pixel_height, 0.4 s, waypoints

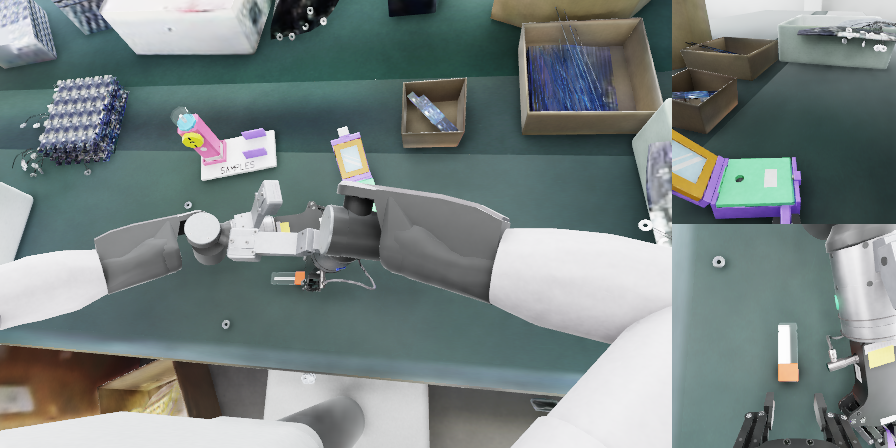R -177 671 162, -43 90 5, 9 -1 100, 37. L -121 721 269, 89 41 21, 23 -1 -97, 10. Camera 737, -17 92 34, 98 18 0

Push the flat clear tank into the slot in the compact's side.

R307272067499495498500 L343221017500500500490
